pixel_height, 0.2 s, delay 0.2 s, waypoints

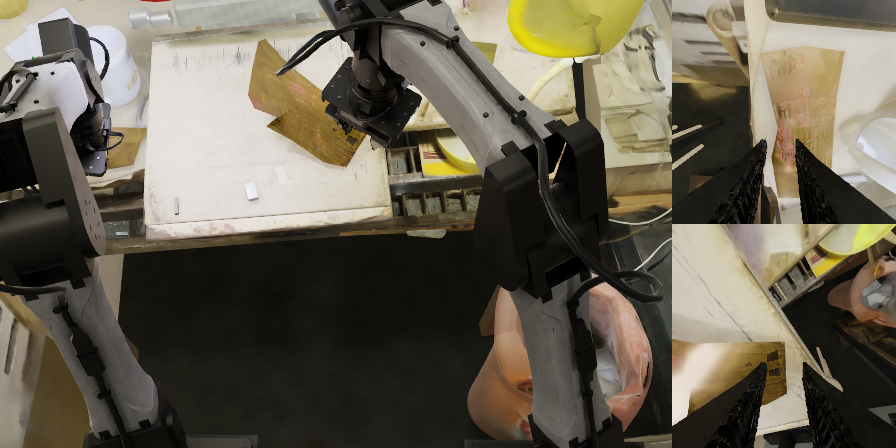R 18 723 507, -9 99 11, 84 14 -52, 40. L -377 820 535, -31 94 17, 0 -18 98, 32. Camera 854, -2 89 46, 100 2 0

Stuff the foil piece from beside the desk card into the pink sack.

R362136122503499498492 L089166022498500503493
